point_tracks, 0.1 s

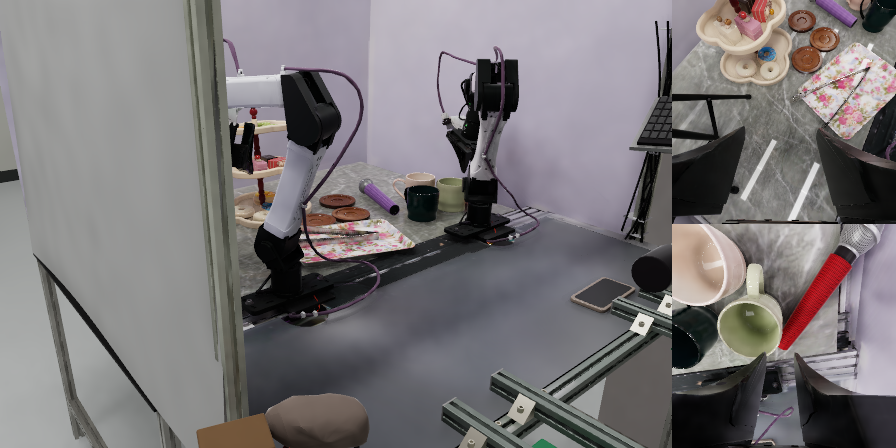R 385 -170 1689, -17 75 64, 88 -17 44, 36. L -232 -137 1298, 32 8 94, 93 18 -33, 85. Camera 583, 0 -93 -36
0: (480.8, 131.5, 1.612)
1: (459.6, 167.5, 1.677)
2: (474.5, 165.1, 1.702)
10: (205.0, 152.8, 1.185)
11: (253.9, 166.8, 1.281)
12: (213.4, 160.1, 1.315)

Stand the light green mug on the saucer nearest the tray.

0: (480.8, 131.5, 1.612)
1: (459.7, 167.5, 1.677)
2: (474.4, 165.1, 1.701)
10: (204.4, 152.3, 1.187)
11: (255.8, 161.4, 1.279)
12: (215.6, 156.5, 1.318)
